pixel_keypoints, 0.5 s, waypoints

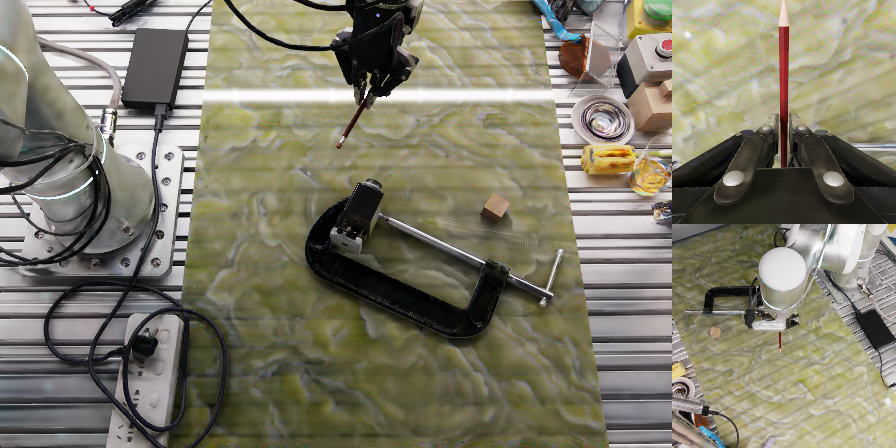R 44 -186 857, -9 52 85, 89 42 -16, 6. Camera 835, 0 -37 -93

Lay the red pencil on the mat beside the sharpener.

R540219532522308527534317529
